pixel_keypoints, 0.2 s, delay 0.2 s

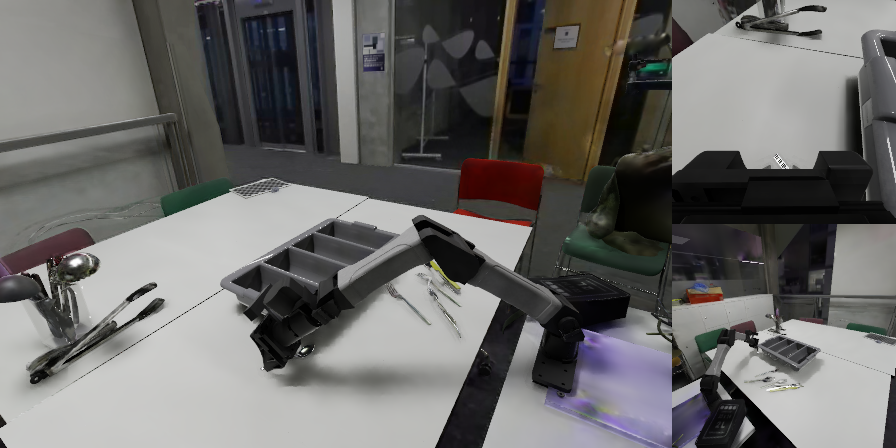R -147 319 842, -68 54 49, 31 -40 86, 33. Camera 646, -5 -91 -41

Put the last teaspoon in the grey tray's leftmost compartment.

R470678507434719512442697505
